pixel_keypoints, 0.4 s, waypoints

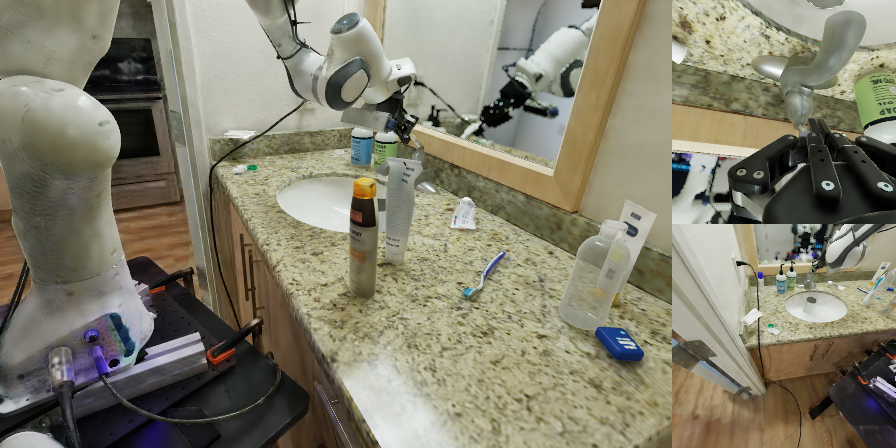R 182 -225 995, 47 49 73, -68 -33 66, 6. Camera 374, 2 -90 -44

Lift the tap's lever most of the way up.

R550323499572374497562370502
